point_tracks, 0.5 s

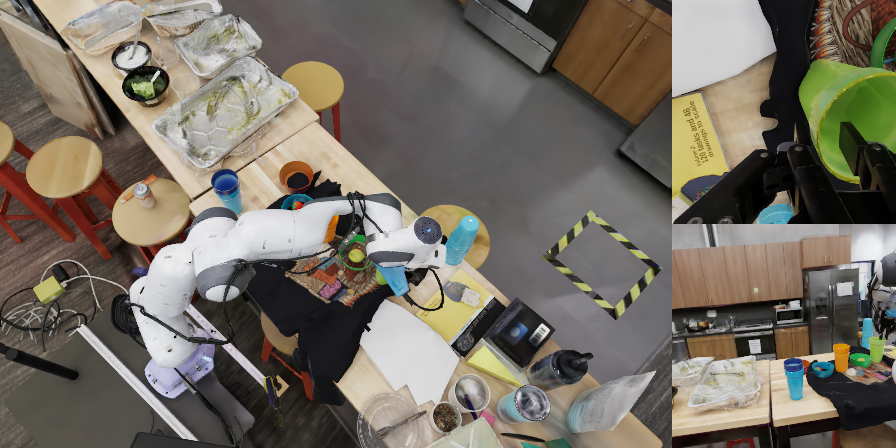R 188 137 1387, -7 37 93, -55 -79 27, 29. Camera 1449, 1 -47 -89
0: (408.0, 258.0, 1.275)
1: (404.3, 276.9, 1.380)
2: (394.5, 263.3, 1.393)

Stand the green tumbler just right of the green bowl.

0: (416.5, 247.2, 1.189)
1: (417.9, 277.3, 1.285)
2: (394.8, 245.6, 1.315)
